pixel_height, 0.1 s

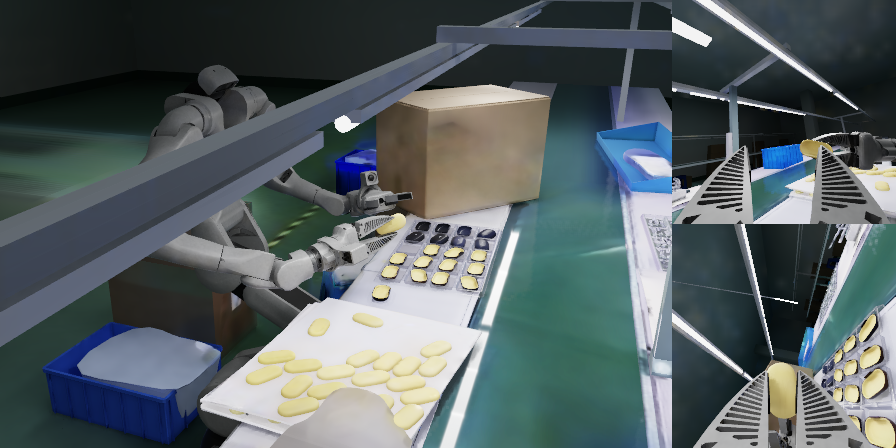R 140 607 1639, 80 -13 59, 22 97 -7, 35. L 166 597 1840, 28 -32 -91, -94 11 -33, 90. Camera 803, 0 34 94, 100 0 0

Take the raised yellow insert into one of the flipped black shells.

R387218208520496506490 L391197219492505496499
